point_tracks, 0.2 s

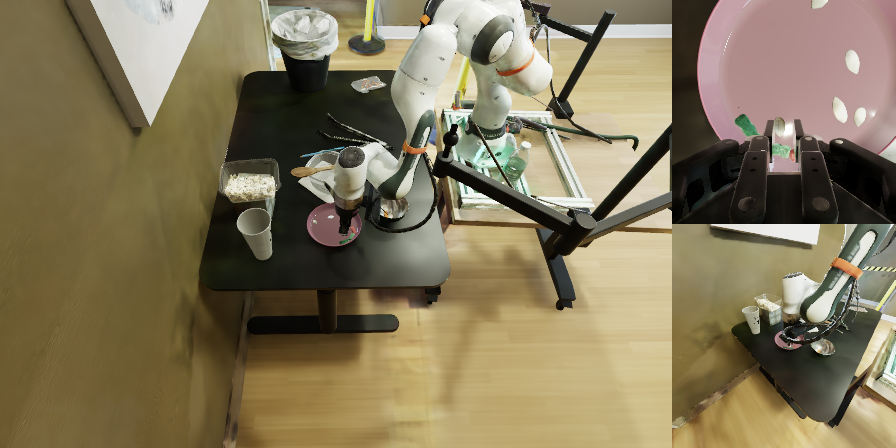R 31 20 1247, -2 57 82, 18 -81 56, 20. Camera 1037, 0 -60 -80
0: (347.0, 208.5, 1.148)
1: (344.3, 235.1, 1.235)
2: (346.3, 225.2, 1.258)

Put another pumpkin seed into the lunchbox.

0: (346.2, 211.3, 1.156)
1: (343.4, 237.8, 1.242)
2: (345.4, 227.9, 1.265)
